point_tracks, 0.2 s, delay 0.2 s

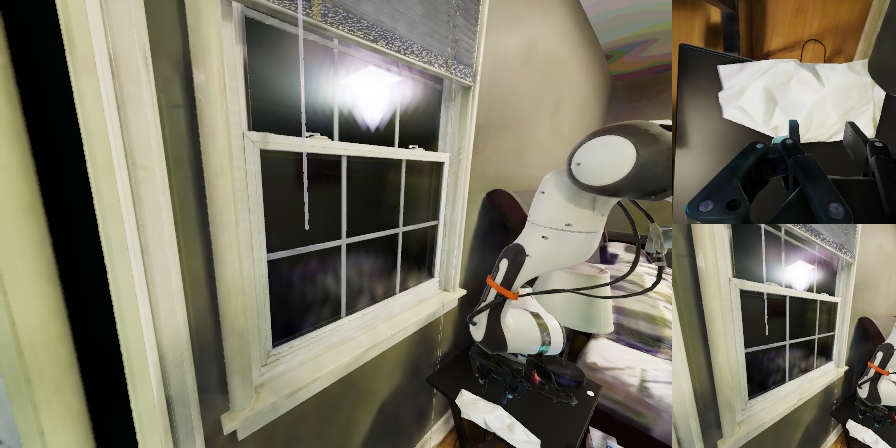R 460 492 682, 0 98 20, -72 -14 68, 45. Camera 706, 0 -98 -20
0: (500.4, 357.6, 0.658)
1: (508.0, 400.5, 0.661)
2: (481.8, 386.5, 0.704)

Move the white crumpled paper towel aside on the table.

0: (500.3, 373.6, 0.666)
1: (508.3, 416.2, 0.667)
2: (482.1, 401.4, 0.711)
